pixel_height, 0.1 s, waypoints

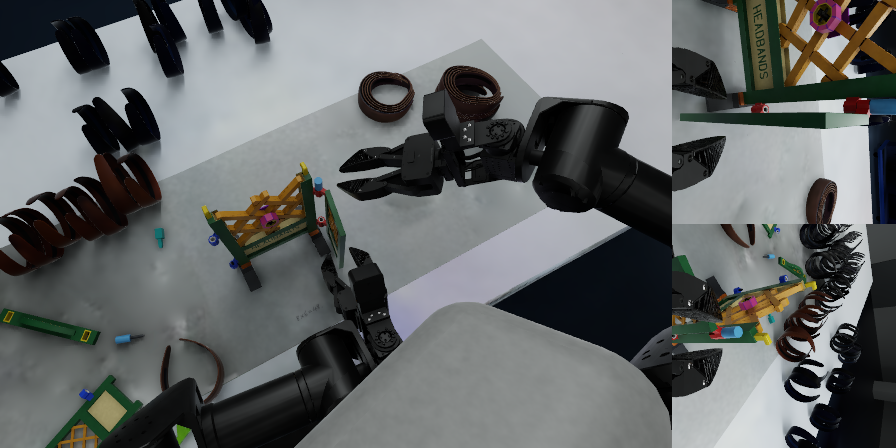R 15 604 333, -86 49 12, 15 1 99, 26. L 10 770 248, -27 50 82, 95 0 31, 38. Camera 872, 0 93 38, 100 0 0

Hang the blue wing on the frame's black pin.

R344177267500501500501 L354250101501512499501
